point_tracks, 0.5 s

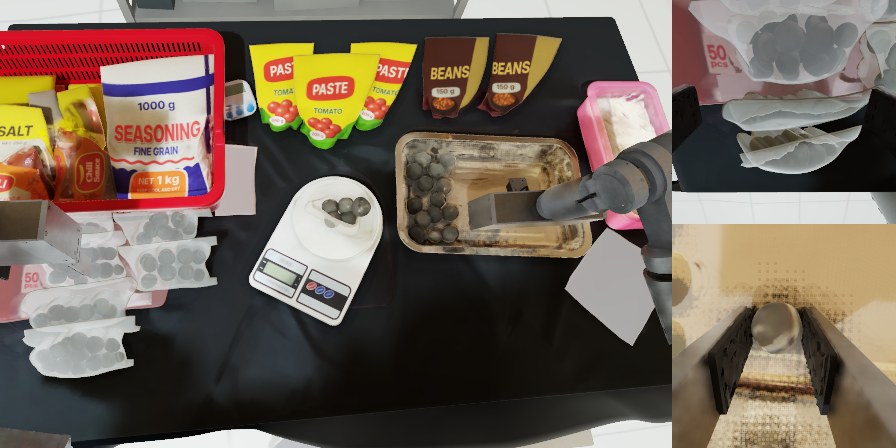R 272 -7 837, -10 11 99, 99 -5 11, 28. L -383 57 641, -7 33 94, 99 -5 10, 94. Camera 784, 8 -34 -94
0: (530.1, 210.9, 0.718)
1: (482.1, 220.9, 0.834)
2: (508.8, 219.4, 0.839)
10: (-10.8, 239.5, 0.529)
11: (88.7, 265.1, 0.647)
12: (-2.8, 269.7, 0.636)

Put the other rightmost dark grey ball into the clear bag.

0: (533.2, 209.0, 0.704)
1: (485.3, 218.8, 0.821)
2: (509.9, 217.6, 0.825)
10: (-11.0, 239.8, 0.529)
11: (88.6, 265.2, 0.647)
12: (-2.9, 269.8, 0.636)
